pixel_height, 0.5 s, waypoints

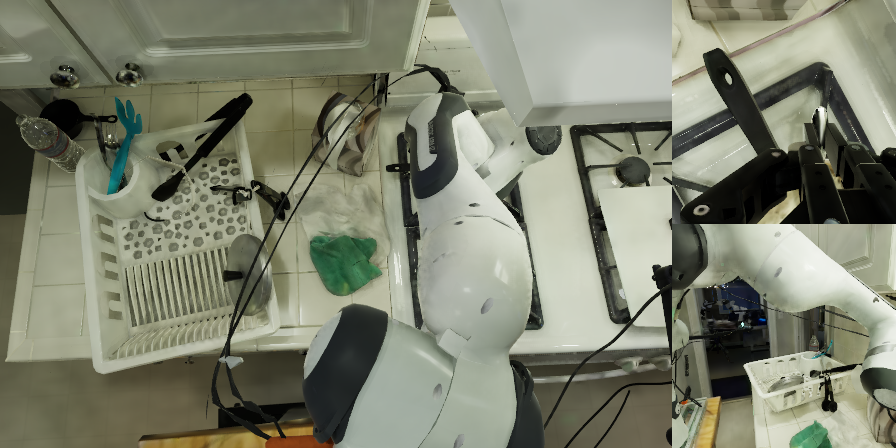R 203 891 426, -25 90 35, 44 -22 87, 13. Camera 975, 0 96 28, 100 0 0

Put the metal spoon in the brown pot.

R436142087503500499515
